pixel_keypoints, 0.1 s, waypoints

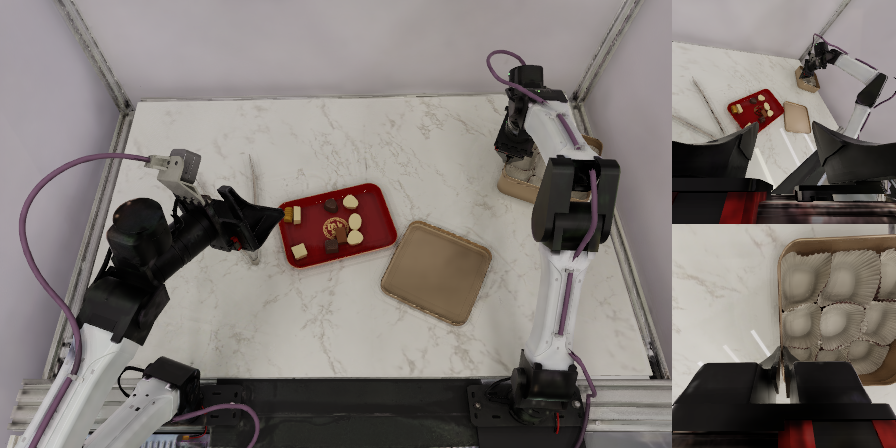R 386 -152 1119, 24 10 97, 90 36 -26, 4. L -125 -22 775, 60 -59 54, 72 11 -68, 87. Camera 955, -3 -50 -86

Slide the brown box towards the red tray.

R661380497653398497661401499 L362551500
